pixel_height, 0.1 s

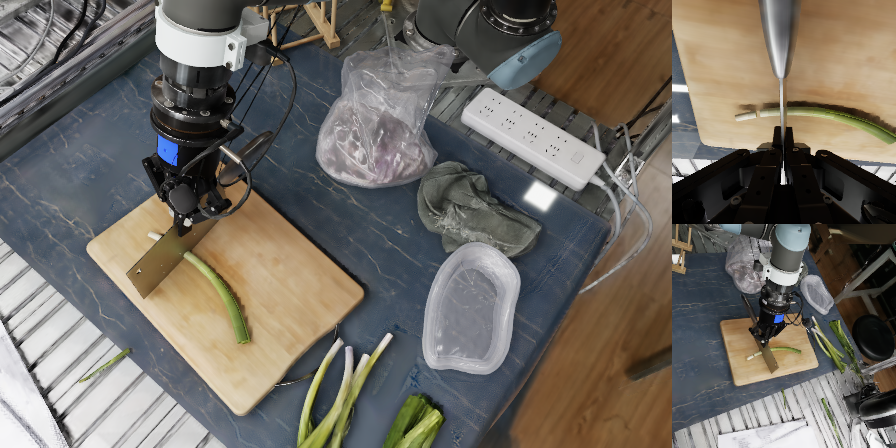R -179 669 373, -20 94 -28, 82 0 -58, 3. Camera 754, 3 87 49, 100 -4 0

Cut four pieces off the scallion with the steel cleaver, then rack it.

R182224090500500500497
